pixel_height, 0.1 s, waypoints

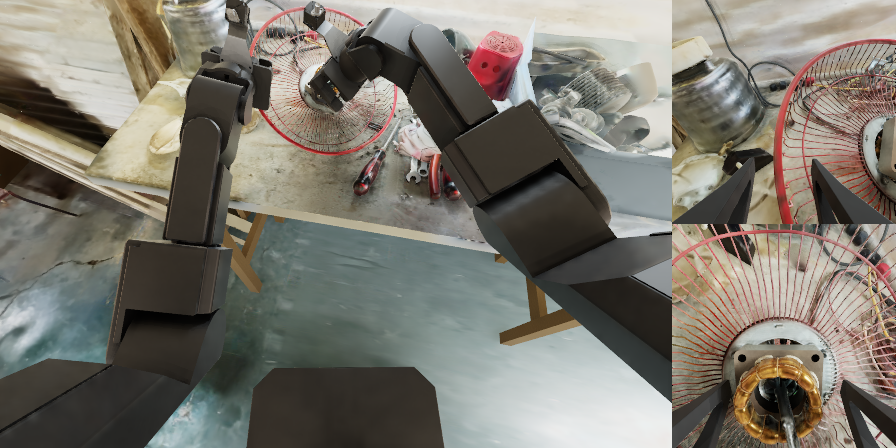R -11 357 519, -46 72 52, 56 -22 80, 86. L -148 312 501, 4 28 96, 97 22 -10, 44. Base. Camera 432, 0 87 50, 100 0 0

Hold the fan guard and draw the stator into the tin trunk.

R330083074499501501501 L251066119499499499501 B499500500
